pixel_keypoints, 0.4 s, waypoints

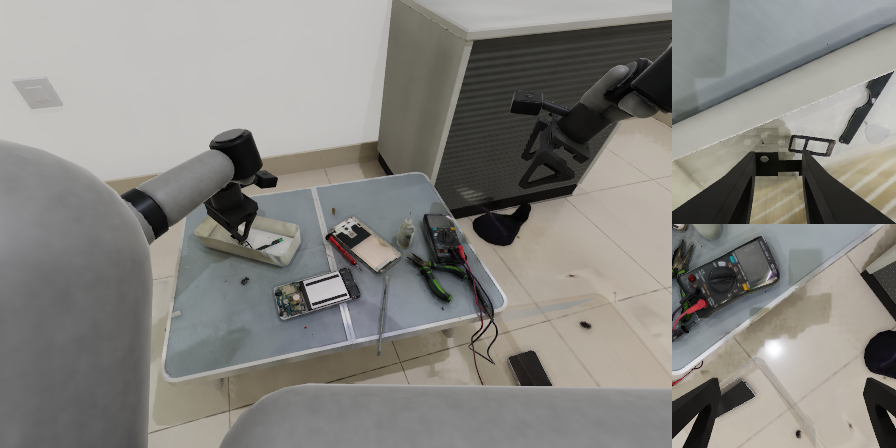R 350 -102 606, -34 53 78, 40 -66 63, 89. L -205 19 696, 1 70 72, 75 47 -46, 29. Base. Camera 543, 0 -69 -72

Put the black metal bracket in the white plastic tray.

R751341501689442501691393501 L390451507406520516401513497 B500500501
